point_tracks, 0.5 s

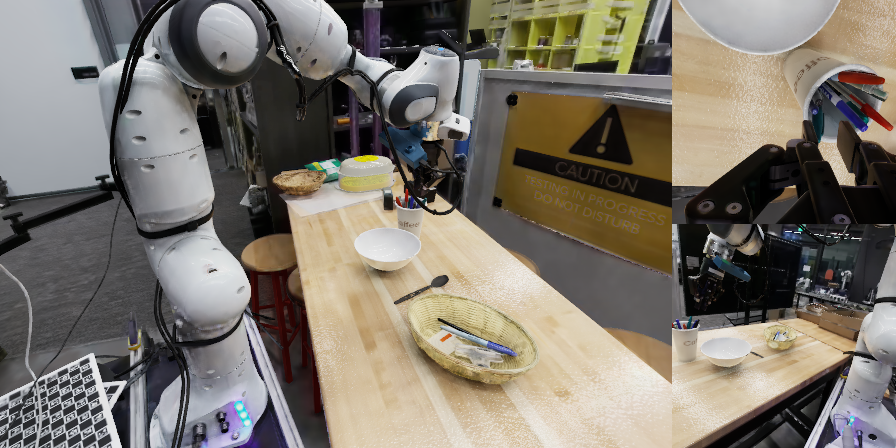R 226 -96 903, 7 70 71, -45 -62 64, 24. Camera 543, -6 -89 -46
0: (426.1, 149.6, 0.818)
1: (425.7, 192.6, 0.889)
2: (415.6, 183.6, 0.918)

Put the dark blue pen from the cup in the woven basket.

0: (425.0, 162.4, 0.847)
1: (425.5, 202.9, 0.919)
2: (416.1, 193.8, 0.947)
